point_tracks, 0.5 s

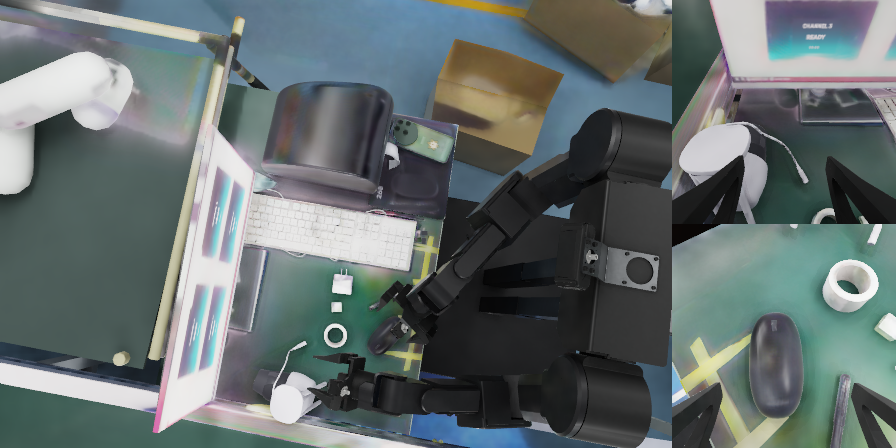R 140 234 1181, -48 55 68, -69 -72 10, 97. L -40 308 1034, -89 -10 44, 18 -97 14, 62. Camera 1260, 1 -15 -99
0: (426.0, 300.7, 1.099)
1: (413.0, 342.1, 1.175)
2: (378.1, 305.4, 1.187)
10: (370.2, 387.6, 0.982)
11: (320.0, 353.5, 1.040)
12: (312.7, 393.8, 1.028)

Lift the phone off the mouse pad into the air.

0: (442.8, 275.0, 1.102)
1: (420.7, 316.3, 1.178)
2: (392.4, 274.0, 1.190)
10: (370.2, 387.7, 0.982)
11: (319.9, 353.6, 1.040)
12: (312.6, 394.0, 1.028)
